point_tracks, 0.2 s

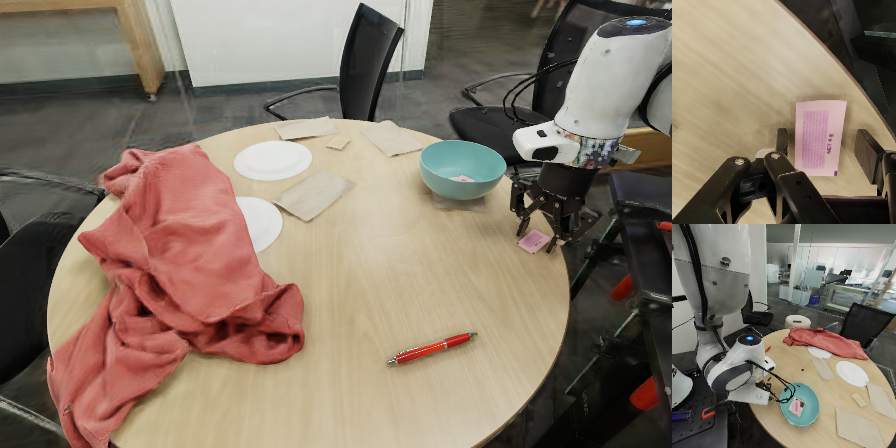R 362 26 653, 2 76 65, 61 50 -61, 53. Camera 459, -1 -76 -65
0: (562.1, 182.7, 0.575)
1: (517.9, 228.0, 0.675)
2: (556.1, 249.2, 0.631)

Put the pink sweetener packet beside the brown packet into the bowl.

0: (562.1, 182.7, 0.575)
1: (523.3, 231.1, 0.668)
2: (550.0, 245.9, 0.637)
